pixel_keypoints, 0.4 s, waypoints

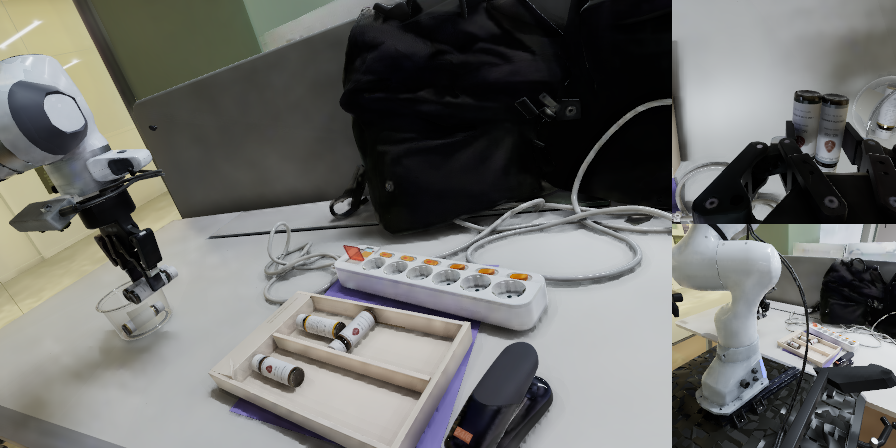R -303 93 666, 30 88 37, -80 2 60, 46. Camera 351, -30 -88 -37

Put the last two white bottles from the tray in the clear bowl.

R254490612292579625285578586
